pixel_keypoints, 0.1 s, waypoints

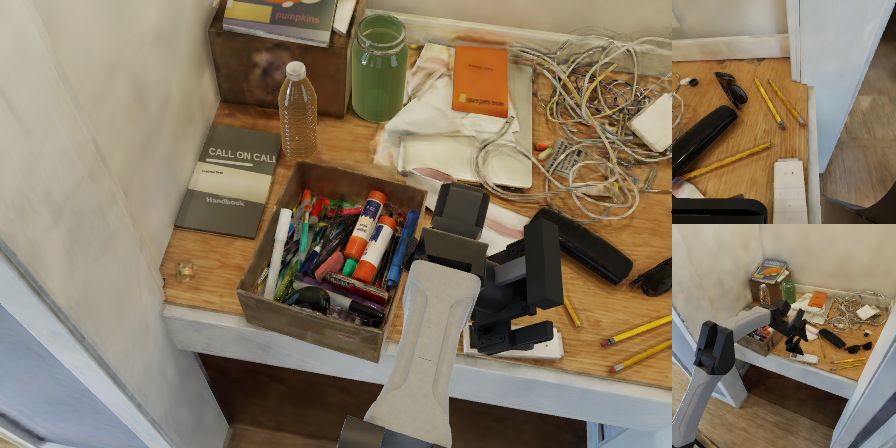R 239 120 797, 84 32 44, -9 89 -46, 74. Camera 816, 0 -54 -84

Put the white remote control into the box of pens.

R605611524673600522676696524
